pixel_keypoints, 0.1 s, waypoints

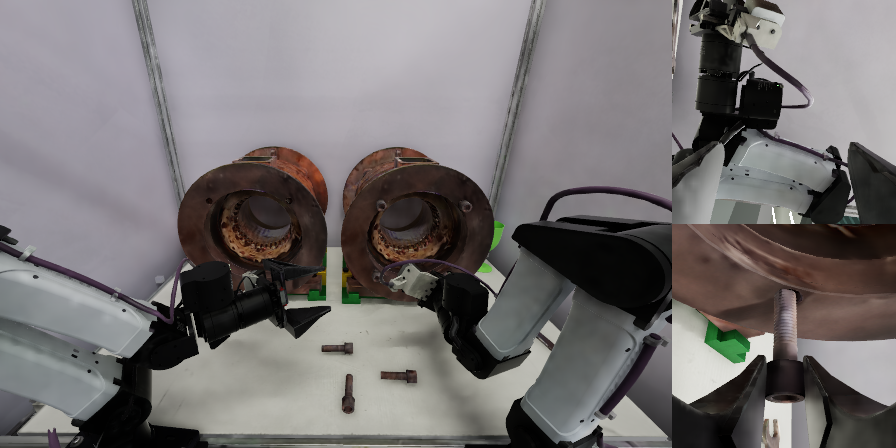R 279 151 660, 15 -29 94, 41 -85 -33, 21. L -31 122 504, 82 -20 54, -14 -98 -16, 73. Camera 500, 0 -93 -37

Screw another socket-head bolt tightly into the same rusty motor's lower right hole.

R631639495617600490621590500 L420635499479561500487636500
